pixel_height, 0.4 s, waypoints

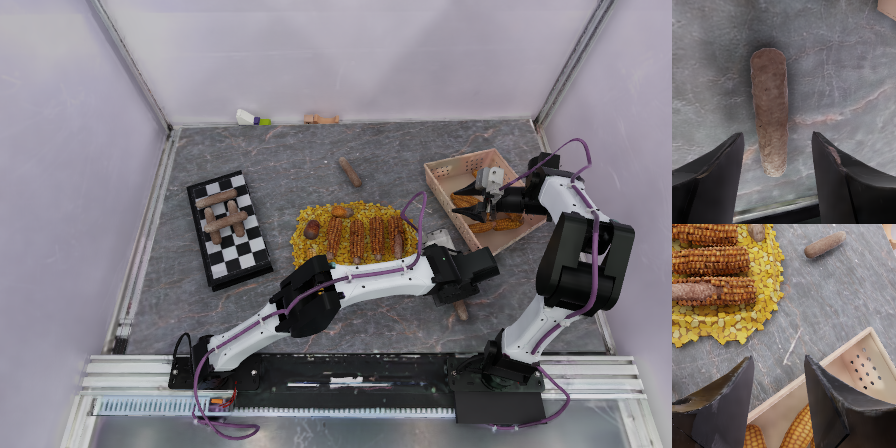R 250 810 513, -91 30 29, 20 -31 93, 37. L 245 915 329, 27 88 38, 91 -37 21, 46. Camera 959, -3 87 49, 100 4 0

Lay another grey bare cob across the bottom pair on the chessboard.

R457201149499500500501 L453298009498499503501
